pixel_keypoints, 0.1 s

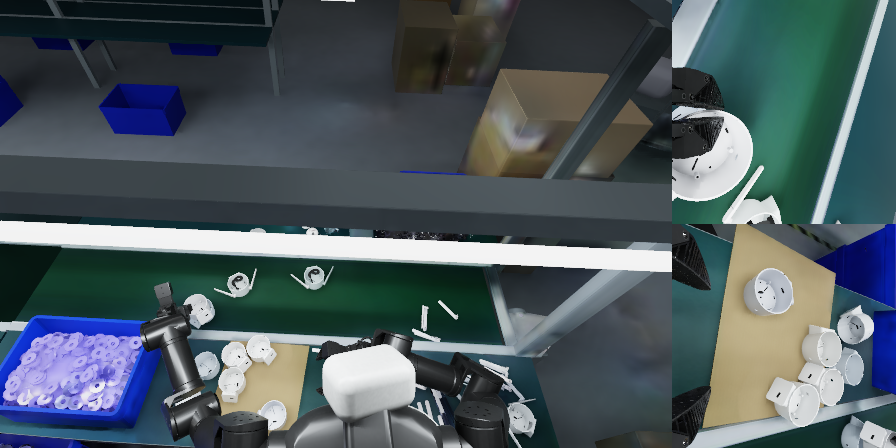R -68 504 1158, -68 50 54, -5 -76 64, 92. L -587 325 1355, -20 0 98, 94 -27 19, 6. Camera 1383, 2 -63 -77

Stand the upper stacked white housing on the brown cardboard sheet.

R504710500480752500479700500 L344638483355625484351627486
